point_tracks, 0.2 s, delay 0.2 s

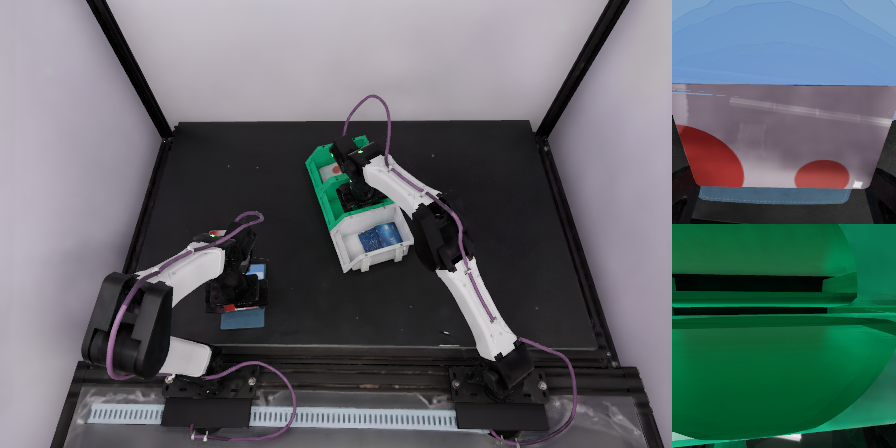R 74 -61 1136, 8 28 96, 94 -35 2, 71. L -219 194 987, 2 59 81, 99 -12 6, 85. Camera 970, -2 -51 -86
0: (362.3, 184.7, 1.021)
1: (347.5, 207.3, 1.135)
2: (379.2, 195.4, 1.137)
10: (230.9, 282.3, 0.890)
11: (264.7, 303.9, 0.990)
12: (219.8, 309.6, 0.984)

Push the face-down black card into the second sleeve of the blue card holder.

0: (362.3, 184.6, 1.021)
1: (347.4, 207.2, 1.134)
2: (379.2, 195.4, 1.137)
10: (229.3, 276.2, 0.896)
11: (262.5, 297.5, 0.997)
12: (219.8, 299.4, 0.997)
